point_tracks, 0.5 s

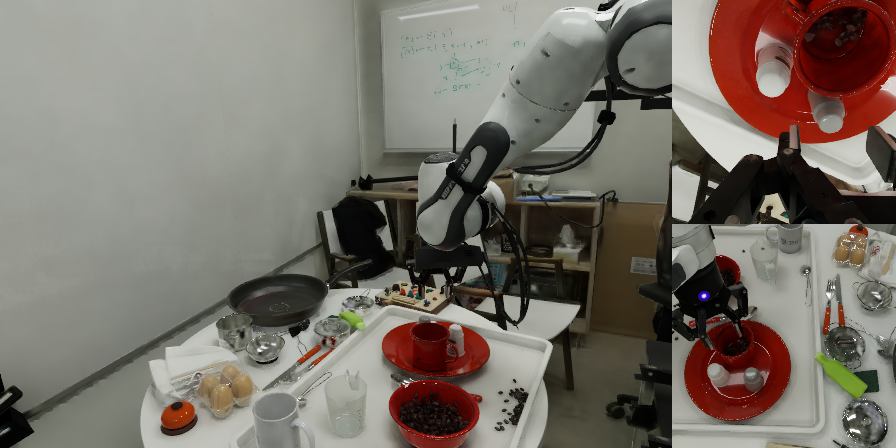R 233 162 1041, 7 86 51, -100 4 8, 52. Camera 607, -5 -96 -26
0: (437.0, 250.5, 0.980)
1: (450.6, 292.4, 1.038)
2: (419.4, 293.3, 1.043)

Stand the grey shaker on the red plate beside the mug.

0: (442.4, 250.4, 0.973)
1: (455.9, 292.5, 1.030)
2: (424.4, 293.6, 1.036)
